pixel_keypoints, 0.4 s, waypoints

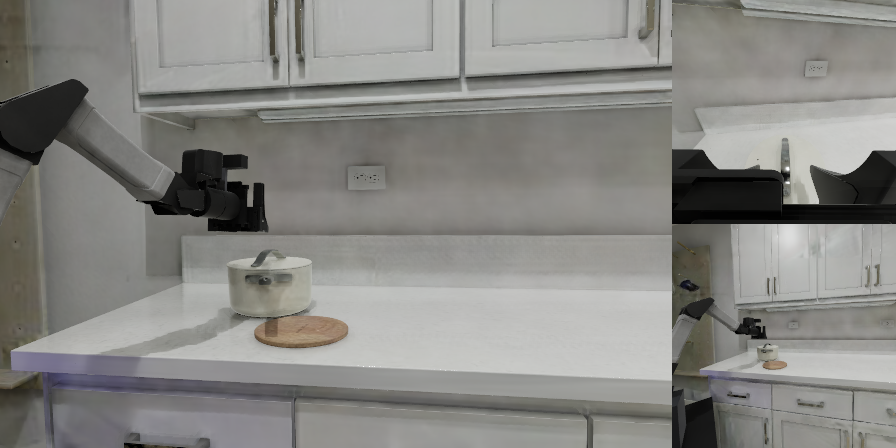R -190 12 989, 31 5 95, 95 1 -31, 74. Camera 270, -1 -100 -6

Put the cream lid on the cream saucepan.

R384506499396510499433510500
